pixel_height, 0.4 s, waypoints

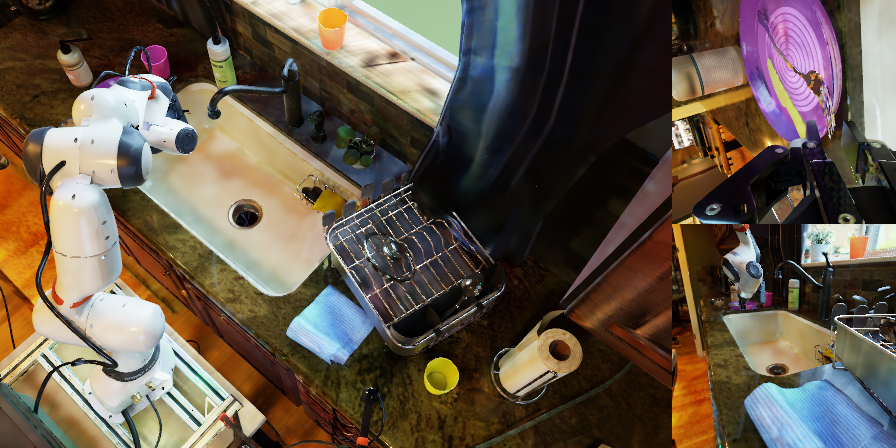R -587 1363 1032, -66 52 55, 29 84 -45, 24. Camera 1409, 0 89 46, 100 -1 0

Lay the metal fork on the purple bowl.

R132124056501500500523
